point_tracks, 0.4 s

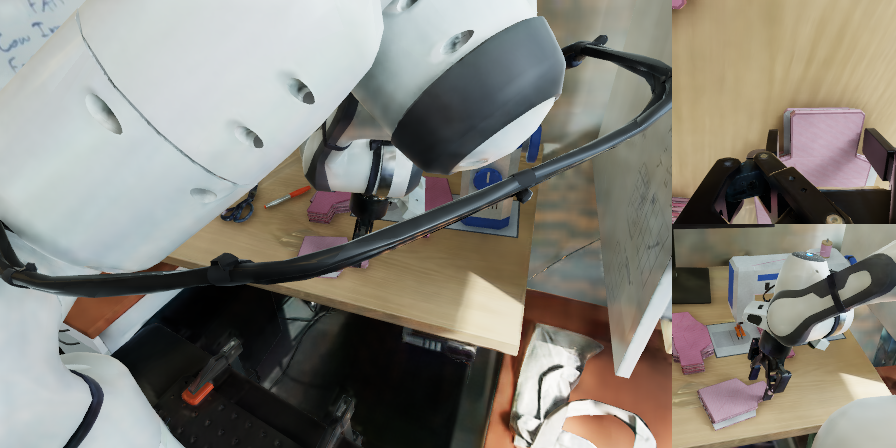R 48 60 890, -12 77 63, -18 61 -77, 68. Camera 610, -11 -79 -60
0: (367.9, 207.6, 0.814)
1: (361.3, 239.2, 0.924)
2: (355.5, 266.9, 0.856)

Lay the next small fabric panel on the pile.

0: (368.6, 208.0, 0.812)
1: (361.0, 244.5, 0.909)
2: (357.3, 261.9, 0.867)
